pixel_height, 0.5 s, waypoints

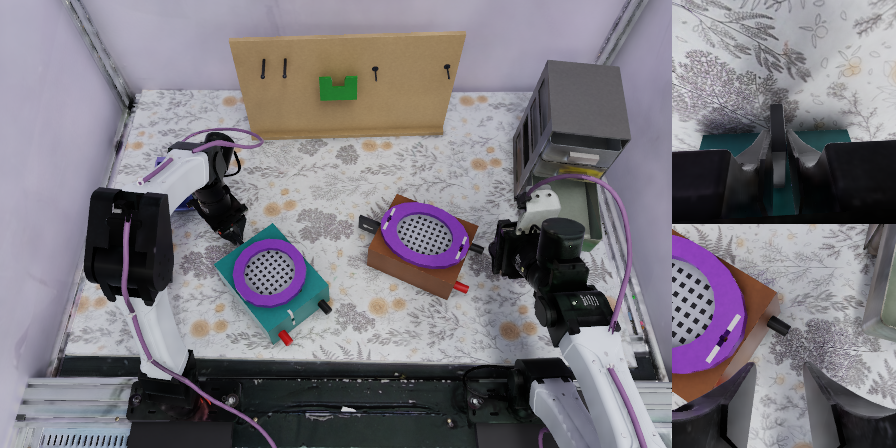R 290 819 421, -13 54 83, 99 5 12, 36. L -229 926 503, -4 100 5, 75 -1 66, 10. Camera 972, -1 87 50, 100 2 0

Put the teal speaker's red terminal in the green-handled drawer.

R410271154485478503499 L234236046500500500490
